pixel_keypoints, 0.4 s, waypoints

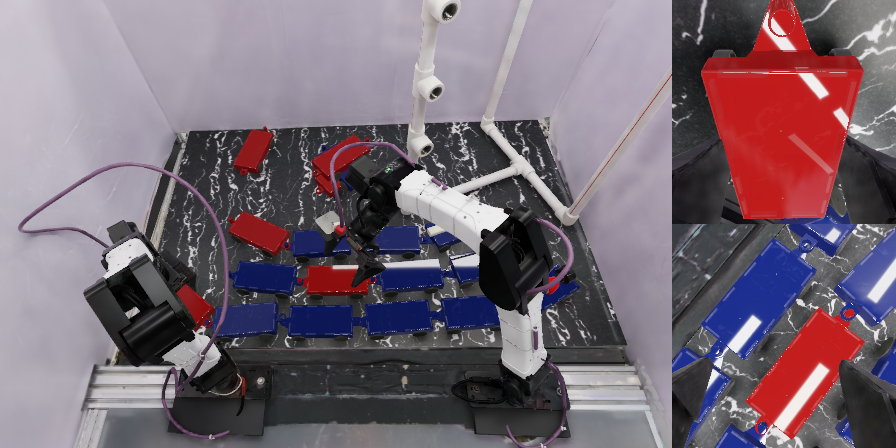R 10 88 860, -64 74 22, -60 -65 46, 91. L -376 177 979, -8 42 90, 61 -69 38, 71. Camera 939, -5 -53 -84

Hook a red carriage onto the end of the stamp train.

R542499500522593498488535502 L328585499354588497329625502
